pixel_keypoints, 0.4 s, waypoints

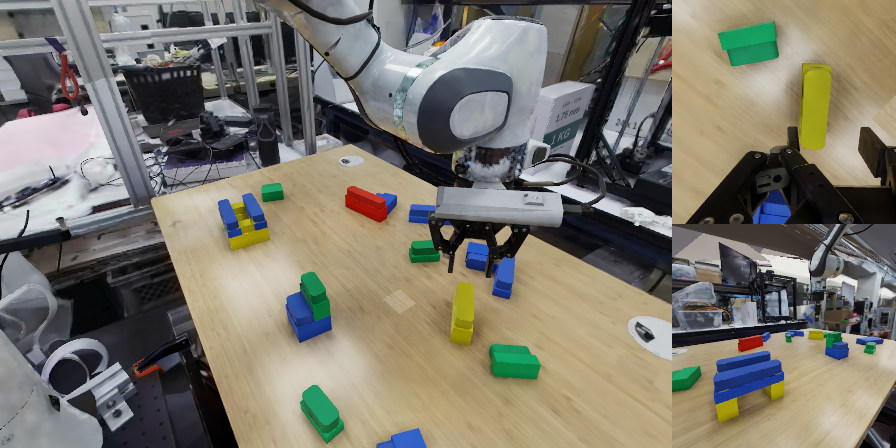R 215 69 555, 8 84 53, -95 -10 29, 51. Camera 508, -5 -83 -56

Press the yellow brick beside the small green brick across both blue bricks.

R649471490657571499611561494
